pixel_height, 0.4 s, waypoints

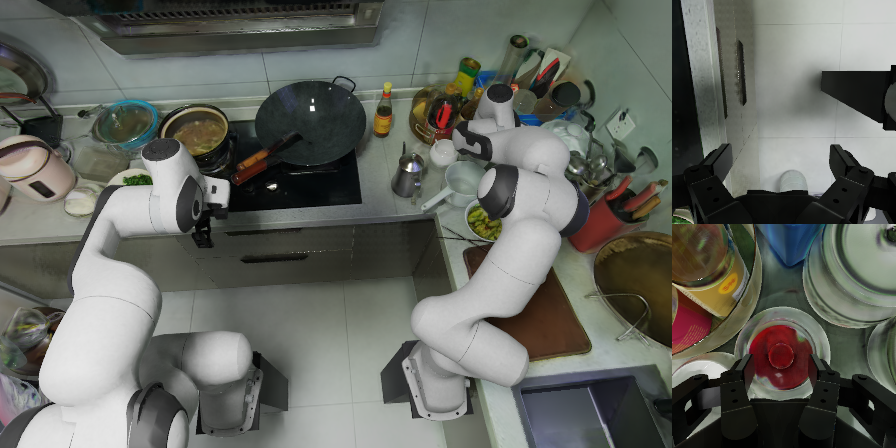R 512 1039 909, 18 94 29, 85 0 -52, 49. L -334 861 454, -1 100 1, 5 1 -100, 85. Camera 1173, -1 88 48, 100 1 0

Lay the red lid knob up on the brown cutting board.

R477143116500500500460
